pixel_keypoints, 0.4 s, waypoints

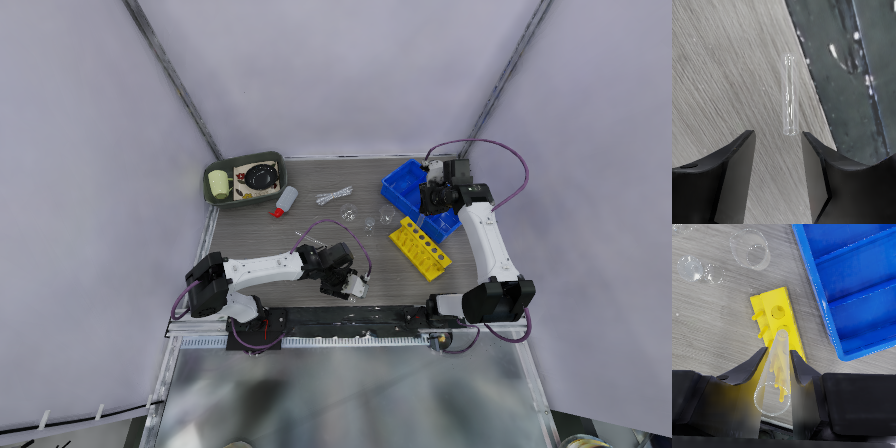R 294 -52 867, -18 -8 98, 95 -26 15, 19. L 12 214 892, 48 55 68, -37 84 -41, 40. Camera 966, -3 -50 -87

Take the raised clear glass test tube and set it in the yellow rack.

R610479503586478504592475501 L484575508496612505504585512
